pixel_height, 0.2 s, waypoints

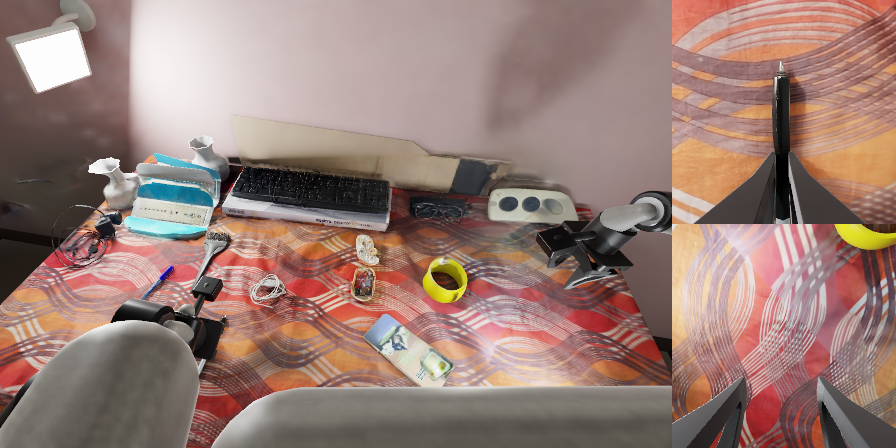R 421 511 360, -19 98 -3, -17 0 99, 45. L -255 657 299, 7 94 33, 98 0 -21, 8. Base. Camera 673, 0 72 69, 100 0 0

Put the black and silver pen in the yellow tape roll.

R576275166500508501499 L211340016499501499497 B500500500
